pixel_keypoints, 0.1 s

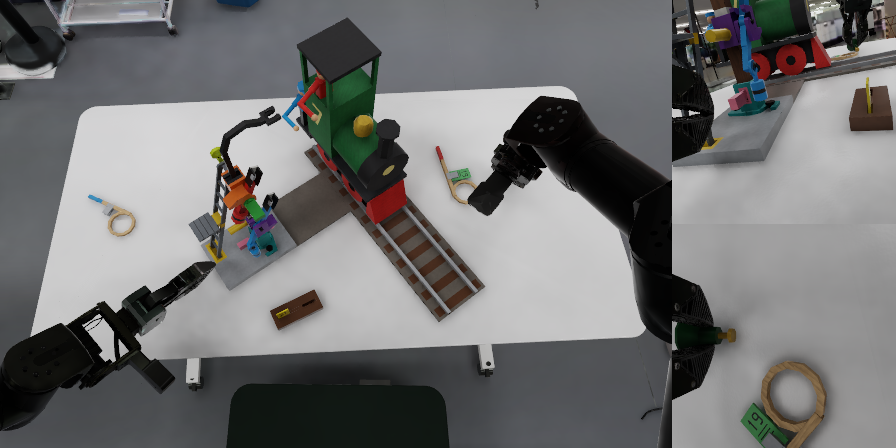R 373 -103 939, 25 11 96, -75 -61 27, 16. L -243 80 832, 62 -50 60, -39 46 79, 0. Camera 856, -1 -39 -92

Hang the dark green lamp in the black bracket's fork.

R680408500676433502668424498 L319620500
